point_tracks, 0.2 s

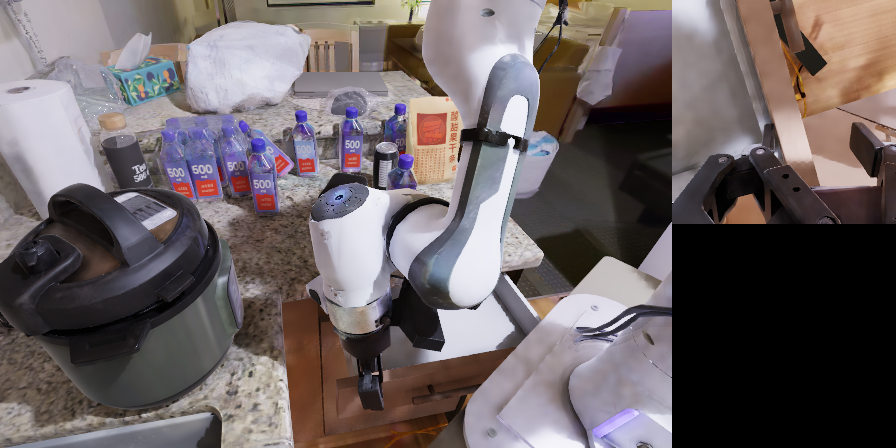R 66 264 584, 19 85 49, -9 51 -85, 60. Camera 522, 0 -79 -62
0: (365.8, 335.8, 0.525)
1: (377.0, 366.6, 0.619)
2: (377.2, 411.5, 0.550)

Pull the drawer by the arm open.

0: (373.1, 346.5, 0.509)
1: (388.7, 383.2, 0.593)
2: (388.4, 429.3, 0.522)
